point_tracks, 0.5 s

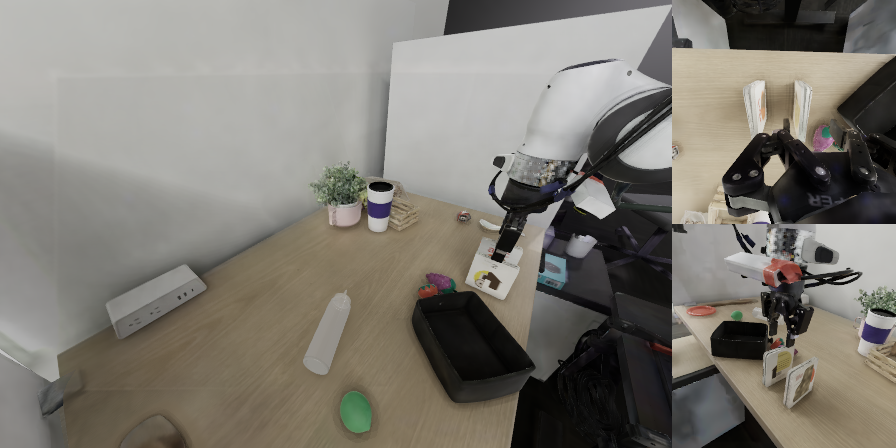R 369 61 518, 1 85 53, -63 42 -66, 59. Camera 468, -3 -85 -53
0: (522.8, 203.3, 0.454)
1: (502.9, 242.7, 0.544)
2: (497.4, 260.2, 0.492)

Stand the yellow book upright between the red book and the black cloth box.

0: (534.0, 177.7, 0.428)
1: (512.9, 220.5, 0.527)
2: (506.5, 243.7, 0.457)
